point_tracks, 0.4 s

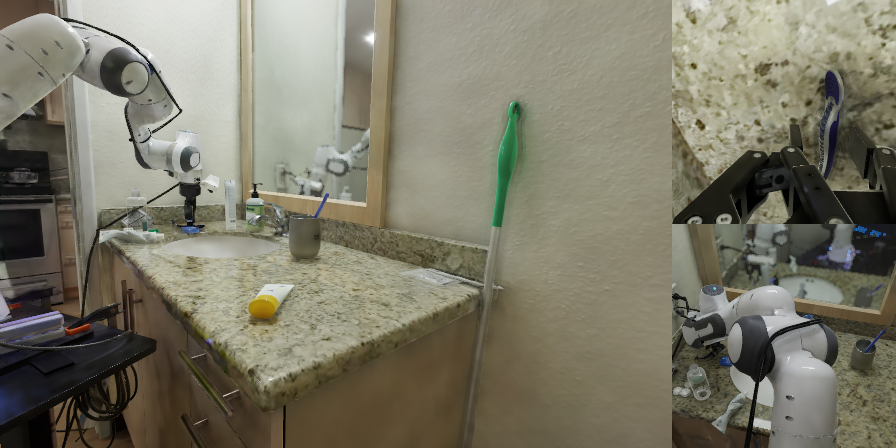R -560 -5 1306, -12 92 36, 25 38 -89, 41. Camera 228, 3 -99 -15
0: (190.1, 193.0, 1.262)
1: (192.2, 219.8, 1.333)
2: (190.1, 225.8, 1.279)

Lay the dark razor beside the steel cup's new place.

0: (190.5, 195.1, 1.265)
1: (192.6, 221.8, 1.335)
2: (190.5, 227.8, 1.282)
